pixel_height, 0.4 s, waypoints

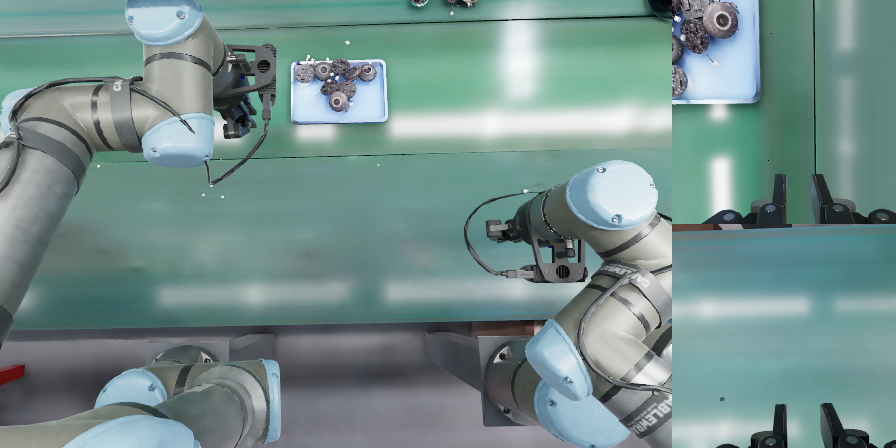R 296 757 122, 0 100 -1, -100 0 -2, 25. L -169 708 332, 10 99 5, 1 5 -100, 19. Camera 862, -2 98 19, 100 2 0

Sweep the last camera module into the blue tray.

done
